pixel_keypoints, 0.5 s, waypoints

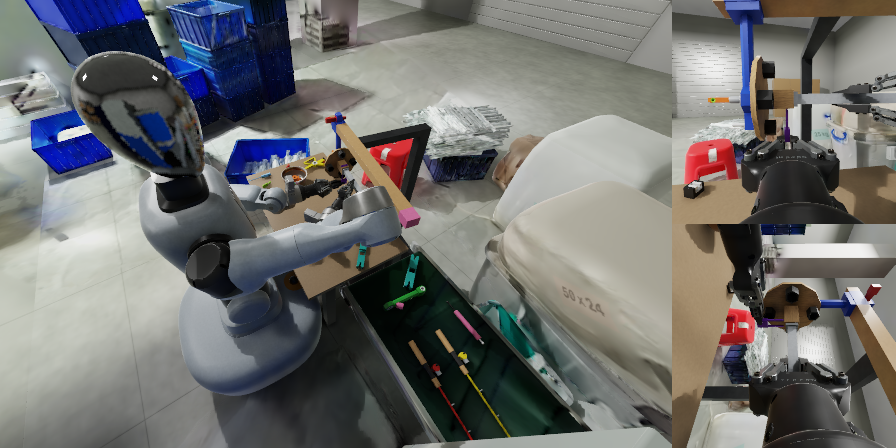R 67 -161 1041, 41 -70 59, -1 -65 -76, 18. L 27 -180 1147, 93 -27 24, 36 71 -60, 10. Camera 1304, 0 -65 -76

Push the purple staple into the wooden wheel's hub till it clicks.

R505469500517442493517437507 L480442487506433489505430482
